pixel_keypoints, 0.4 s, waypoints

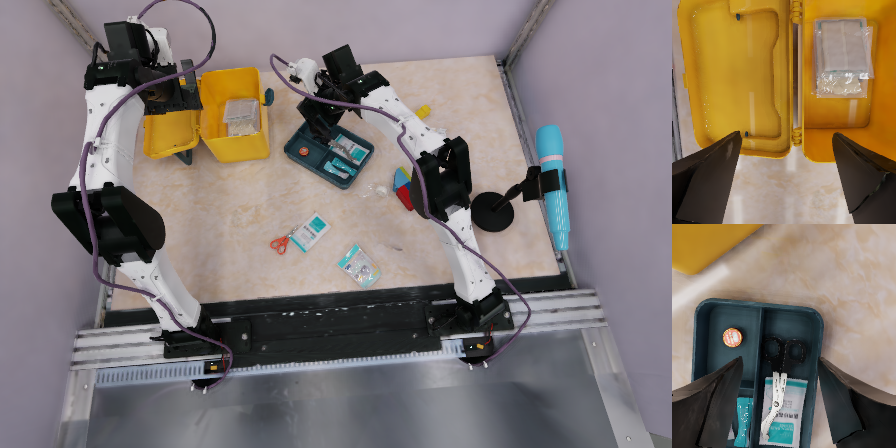R -46 -278 894, -61 -9 79, 48 -83 28, 72. L -365 -278 794, -6 -32 95, 99 -12 2, 84. Camera 840, -2 -34 -94

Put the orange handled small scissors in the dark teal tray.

R495380451464436439463392445 L323322500367320500325327500
